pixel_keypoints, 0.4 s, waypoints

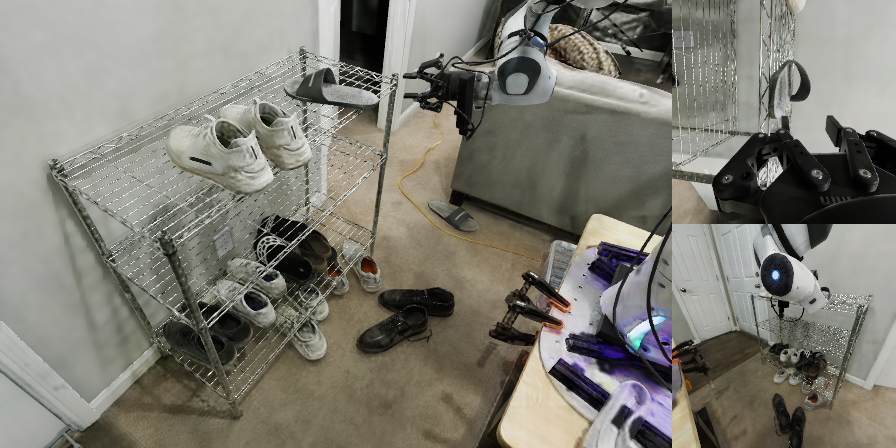R 192 -371 1042, -92 -13 38, -15 -76 -64, 48. Camera 658, 2 -73 -69

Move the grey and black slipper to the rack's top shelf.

R616295502571315505569274500
